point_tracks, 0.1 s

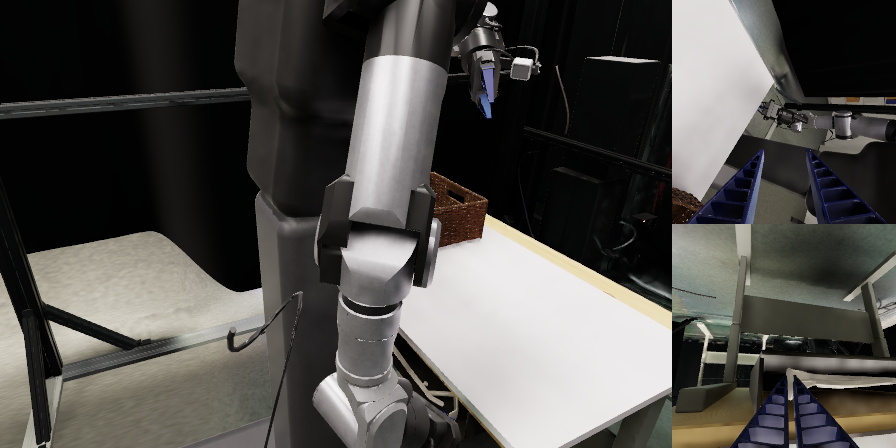R 202 351 809, 59 38 71, -65 -31 70, 8. L 334 -251 977, 1 83 -56, -17 -55 -82, 44. Camera 594, 0 -90 -43
0: (418.2, 414.8, 0.723)
1: (455.4, 424.8, 0.799)
2: (442.8, 415.4, 0.818)
10: (480.2, 72.2, 1.044)
11: (492.2, 96.3, 0.951)
12: (489.1, 118.7, 1.003)

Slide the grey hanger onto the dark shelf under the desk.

0: (421.5, 413.4, 0.726)
1: (456.7, 422.1, 0.804)
2: (447.5, 415.2, 0.818)
10: (480.2, 72.1, 1.044)
11: (492.2, 95.9, 0.951)
12: (489.0, 118.8, 1.004)
